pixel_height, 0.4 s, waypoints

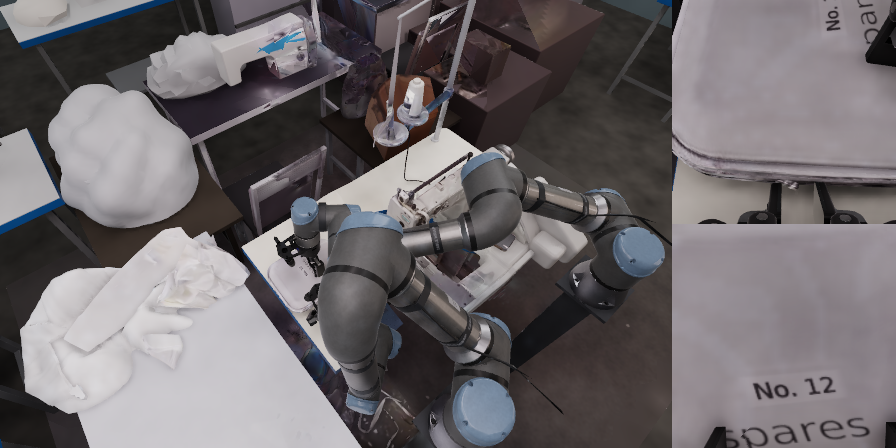R -95 1136 639, 0 100 0, -54 0 84, 88. L -60 1159 506, -28 81 51, 81 -9 58, 22. Camera 1201, -1 81 58, 100 1 0

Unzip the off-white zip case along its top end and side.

R311266062500500499499 L330300041509501488499
